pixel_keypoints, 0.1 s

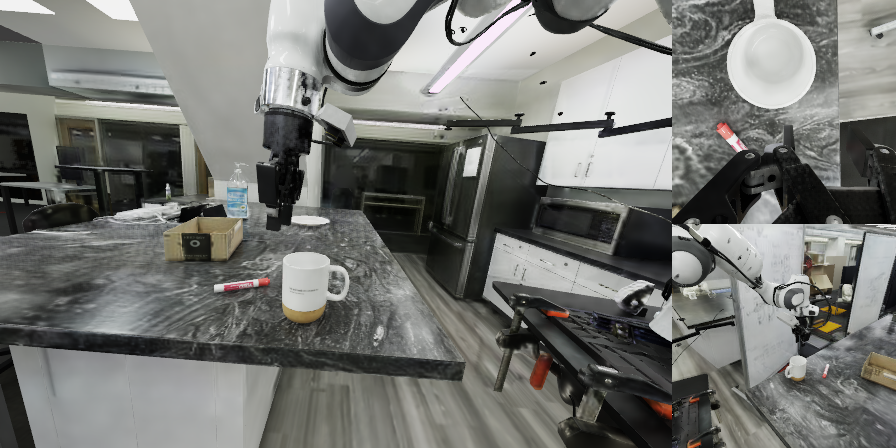R -95 -4 380, -14 97 19, -15 17 -97, 42. Camera 273, 8 -98 -21

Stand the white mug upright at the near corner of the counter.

R468410492471513489458526505
